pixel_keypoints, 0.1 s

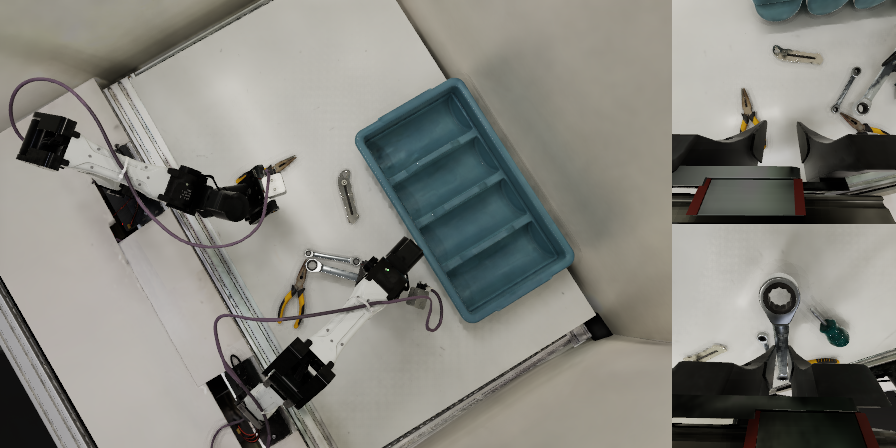R 65 131 1280, 3 16 99, -27 95 -15, 19. L -147 -62 1247, 74 -17 65, 35 93 -15, 50. Camera 1340, 0 -12 -99

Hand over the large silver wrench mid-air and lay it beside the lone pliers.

R514571490516571490514583492 L382491502434502503424455501
